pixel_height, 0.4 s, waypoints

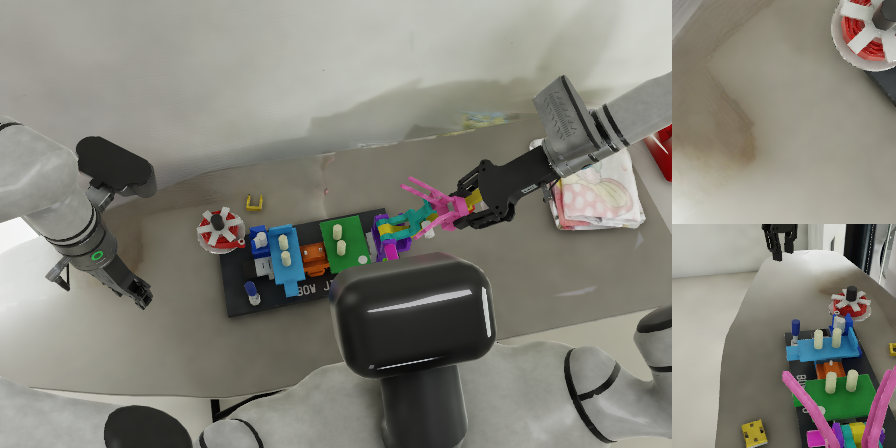R 173 688 395, -72 68 -13, -16 2 99, 33. L -282 737 290, 0 100 0, 88 0 -48, 33. Camera 870, 0 88 48, 100 0 0

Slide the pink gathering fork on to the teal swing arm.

R457211175501496502467 L131294133500500500501
